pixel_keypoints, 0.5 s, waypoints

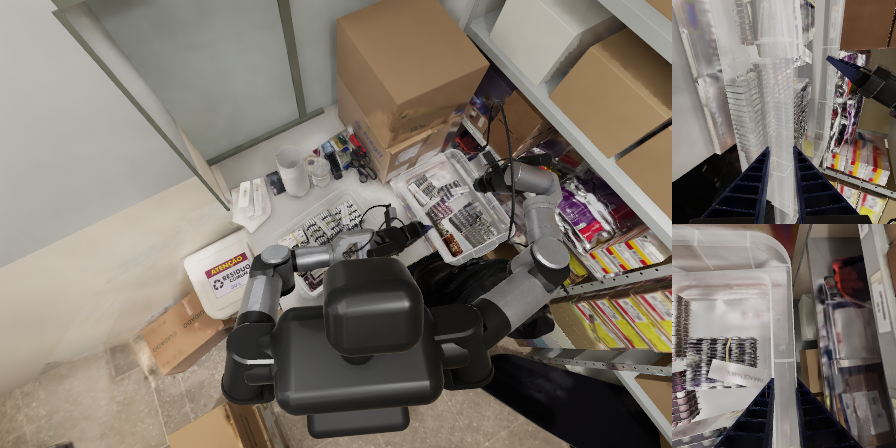R 504 -153 1204, -15 -16 97, 89 -45 7, 21. L 312 17 1142, 78 -25 57, 41 -49 -77, 25. Camera 1229, -2 -33 -95

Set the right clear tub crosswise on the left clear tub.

R648438414624438423631433422 L546529411576510422572516411
